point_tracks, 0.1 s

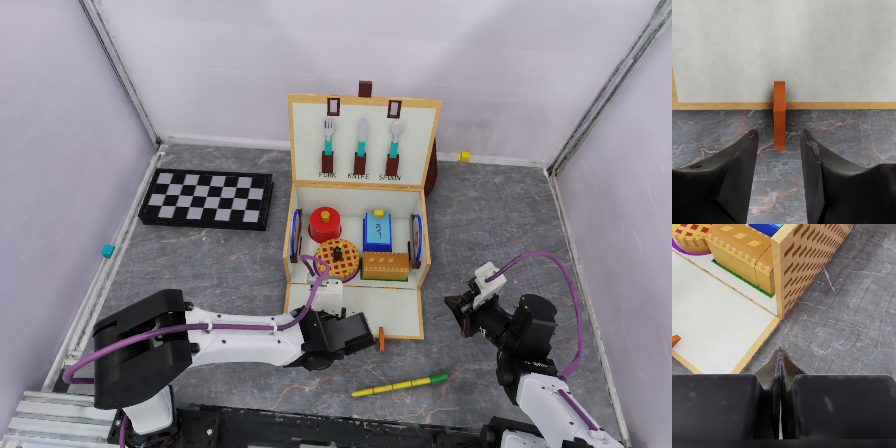R 236 158 853, -52 -47 71, 84 -44 32, 0. L -28 245 863, 1 -1 100, 100 5 -1, 36. Camera 884, 2 -55 -83
0: (495.2, 338.6, 0.768)
1: (445.9, 302.2, 0.850)
2: (453.1, 297.4, 0.856)
10: (319.9, 359.9, 0.743)
11: (336.0, 341.2, 0.863)
12: (309.6, 339.8, 0.864)

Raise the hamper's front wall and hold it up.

0: (495.3, 338.5, 0.768)
1: (445.8, 302.2, 0.850)
2: (453.1, 297.4, 0.856)
10: (320.3, 359.4, 0.750)
11: (336.3, 340.4, 0.870)
12: (310.1, 339.1, 0.870)
